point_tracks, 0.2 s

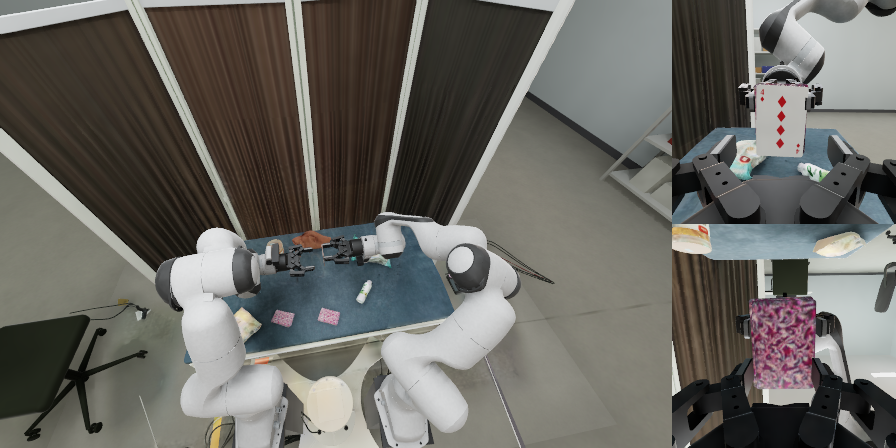R -42 118 1092, -99 13 -8, 15 75 -65, 53. L -102 148 1108, 99 -11 10, 15 75 -64, 85. Camera 1151, -1 -65 -76
0: (354.0, 248.0, 1.101)
1: (324.9, 245.1, 1.115)
2: (327.1, 259.3, 1.068)
10: (284.0, 262.1, 1.095)
11: (313.5, 269.1, 1.074)
12: (311.1, 248.6, 1.141)

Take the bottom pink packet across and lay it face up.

0: (354.0, 247.3, 1.098)
1: (325.0, 245.2, 1.107)
2: (327.0, 257.5, 1.067)
10: (284.6, 261.6, 1.098)
11: (314.0, 268.4, 1.076)
12: (311.7, 248.0, 1.143)
